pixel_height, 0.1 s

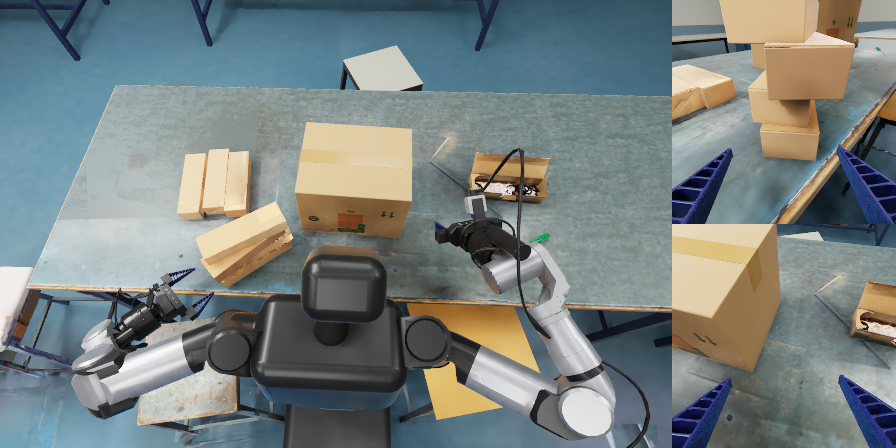R 316 879 464, -17 61 77, 98 1 21, 103. L -426 1080 357, 73 12 67, 68 0 -74, 103. Camera 1143, -1 89 46, 100 1 0

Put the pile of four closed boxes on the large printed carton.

L203282054500502500500
